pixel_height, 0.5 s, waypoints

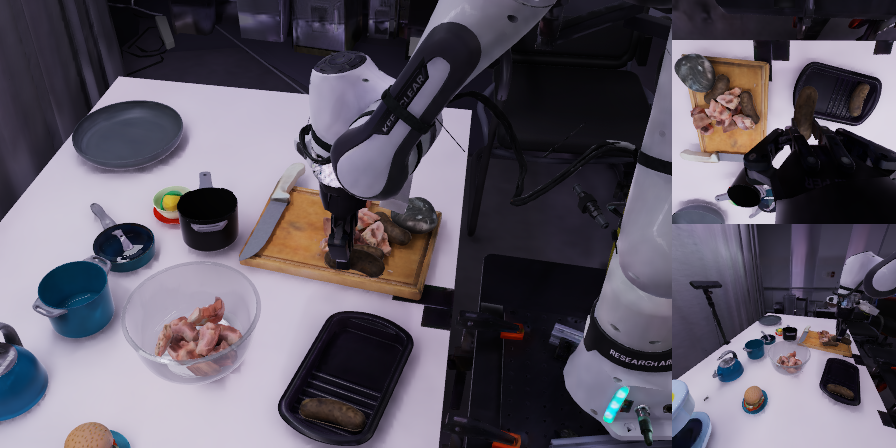R 13 810 845, 3 100 -1, -18 -1 -98, 30. Camera 970, 0 66 75, 100 0 0

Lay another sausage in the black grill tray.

R338345096502510503470
